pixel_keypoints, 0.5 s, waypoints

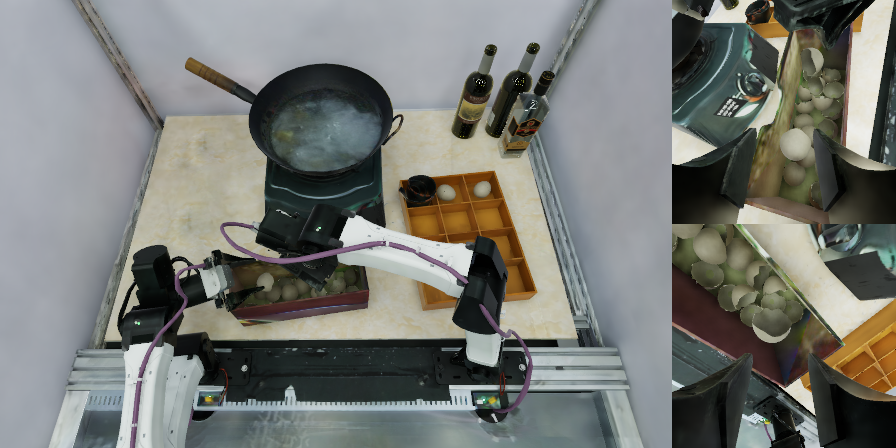R -21 86 850, -9 13 99, 53 -83 16, 52. L -168 103 840, 90 -27 34, 35 91 -21, 56. Camera 959, -4 -48 -88

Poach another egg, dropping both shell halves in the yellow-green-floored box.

R494557498481580499498541498 L360603500425603500413547501
